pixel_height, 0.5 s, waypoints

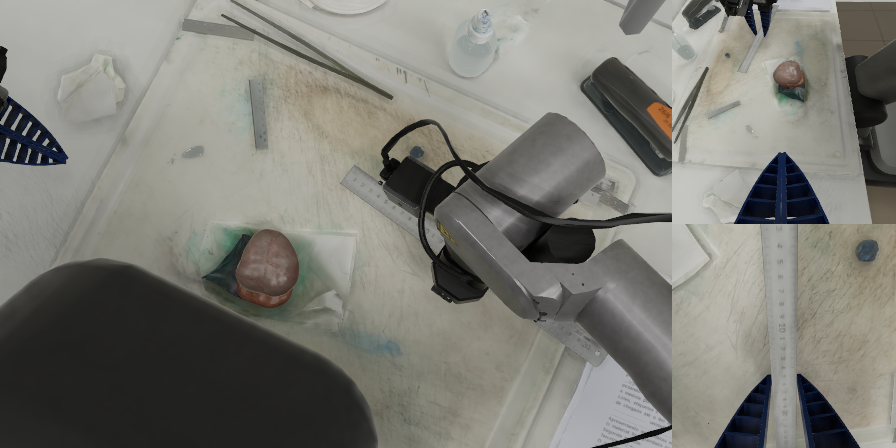R 138 1050 165, -1 100 1, 61 0 80, 25. L -258 916 241, 70 67 -25, -34 0 -94, 0. Camera 1069, 0 98 19, 100 0 0

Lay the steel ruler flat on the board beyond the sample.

R475262028499499499487 L050154153500500500500
